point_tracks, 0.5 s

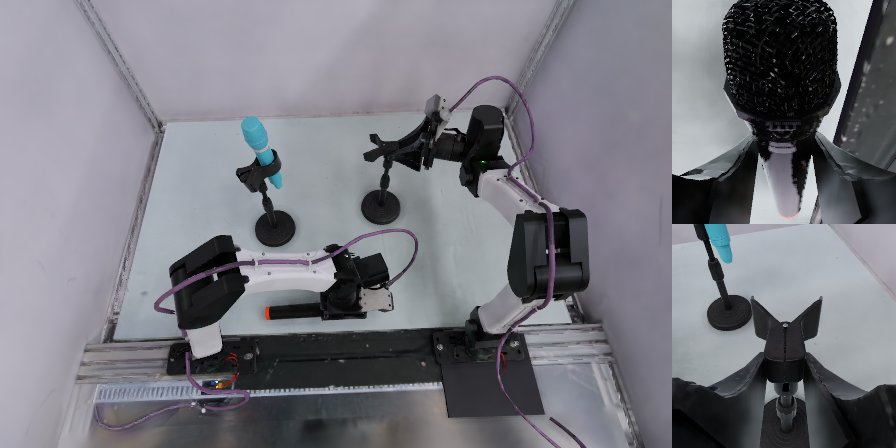R 132 -168 876, -96 -19 20, 27 -84 48, 26. L -15 202 922, 6 48 87, 4 87 -48, 36. Camera 937, -1 -49 -87
0: (448.3, 158.5, 0.852)
1: (392.4, 157.6, 0.865)
2: (396.4, 142.5, 0.887)
10: (325.6, 292.2, 0.817)
11: (329.9, 320.4, 0.909)
12: (329.3, 297.2, 0.936)

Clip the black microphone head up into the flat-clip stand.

0: (448.3, 158.5, 0.852)
1: (393.5, 153.3, 0.871)
2: (395.3, 146.7, 0.881)
10: (301.4, 253.1, 0.760)
11: (335.8, 257.1, 0.858)
12: (332.8, 248.9, 0.864)
